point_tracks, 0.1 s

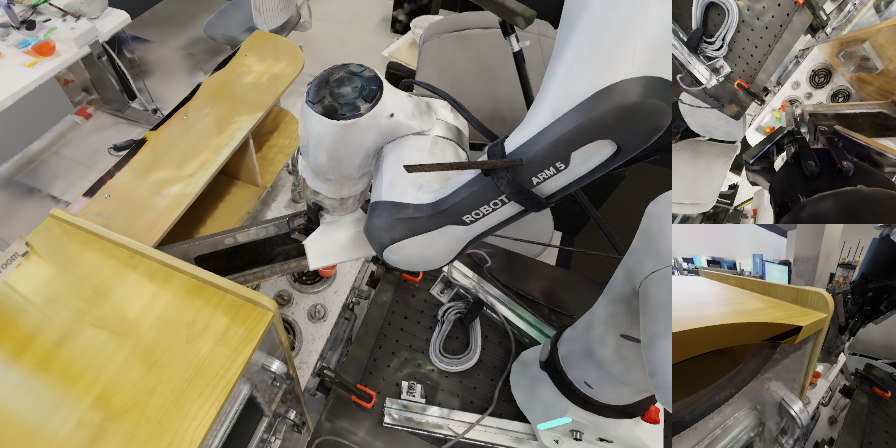R -9 23 669, -4 44 90, -96 23 -16, 22. Camera 922, -1 -59 -80
0: (333.2, 203.2, 0.561)
1: (342.6, 235.0, 0.672)
2: (318.1, 241.0, 0.665)

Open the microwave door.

0: (332.9, 212.0, 0.552)
1: (349.7, 239.6, 0.666)
2: (308.7, 250.0, 0.655)
